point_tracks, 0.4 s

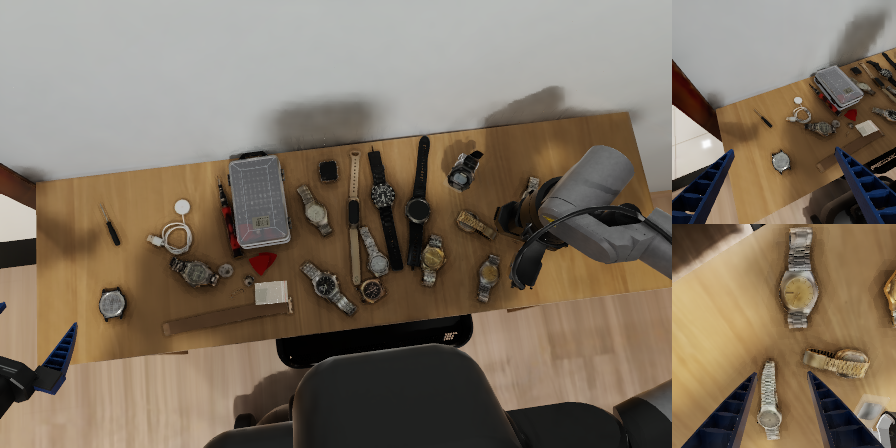R 323 16 1005, 0 21 98, -95 -31 7, 49. L -407 133 759, 22 -62 75, 96 26 -7, 101. Camera 1031, 0 -22 -97
0: (539.8, 217.9, 0.888)
1: (534.9, 238.9, 1.003)
2: (497.3, 226.8, 1.008)
10: (-27.6, 397.6, 0.669)
11: (76.7, 334.0, 0.755)
12: (-6.1, 310.1, 0.763)

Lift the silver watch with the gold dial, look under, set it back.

0: (515.8, 259.4, 0.879)
1: (514.1, 275.6, 0.994)
2: (475.1, 265.1, 0.998)
